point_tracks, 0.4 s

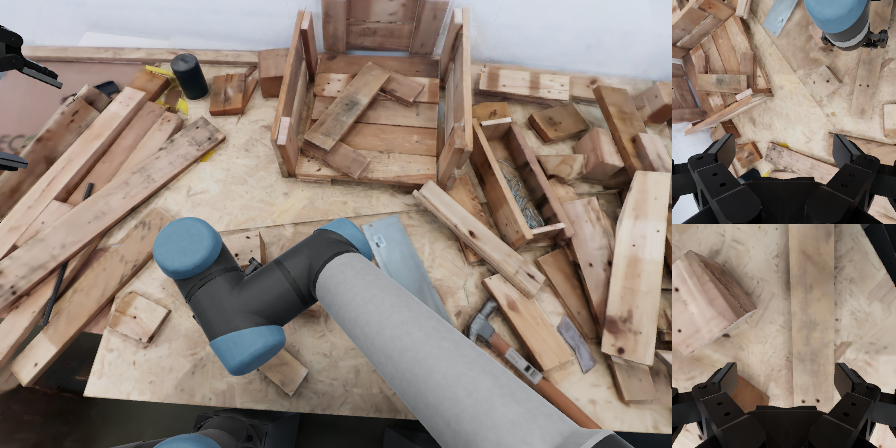R -180 152 691, 0 44 90, -65 68 -34, 85. L -314 -107 377, 32 8 94, -46 88 8, 85. Camera 817, 0 -43 -90
0: (224.5, 286.0, 0.583)
1: (261.4, 283.7, 0.708)
2: (220.8, 325.3, 0.673)
10: (-148.8, 64.3, 0.264)
11: (14.4, 166.5, 0.381)
12: (53.9, 75.3, 0.373)

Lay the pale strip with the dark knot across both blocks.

0: (232.7, 277.7, 0.564)
1: (270.0, 276.1, 0.689)
2: (227.9, 317.9, 0.656)
10: (-149.2, 64.2, 0.264)
11: (14.3, 166.4, 0.381)
12: (53.7, 75.2, 0.373)
